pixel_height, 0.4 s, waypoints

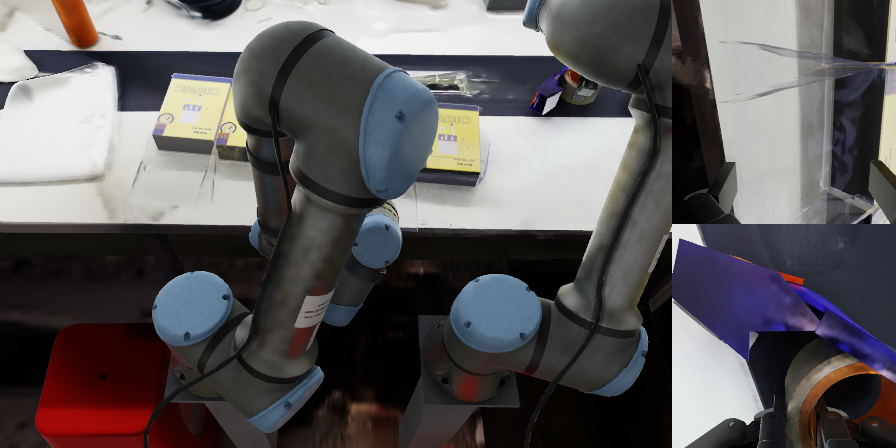R 558 954 941, 0 100 0, 30 0 95, 17. L 85 956 641, 7 71 71, 7 -71 70, 87. Camera 997, 0 85 53, 100 0 0

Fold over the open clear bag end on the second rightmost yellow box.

R587093040499528500483 L378192048499500501501
